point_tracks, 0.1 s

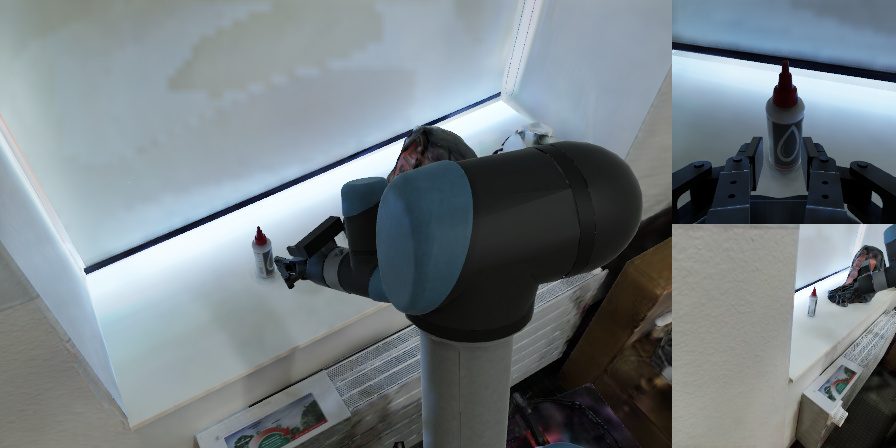R -93 65 1047, -64 -8 76, 66 -56 50, 28. Camera 933, -1 -68 -73
0: (326.8, 265.4, 0.956)
1: (279.6, 264.3, 1.035)
2: (296.9, 249.9, 1.059)

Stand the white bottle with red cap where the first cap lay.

0: (326.8, 265.4, 0.956)
1: (279.5, 264.3, 1.035)
2: (297.0, 249.9, 1.060)
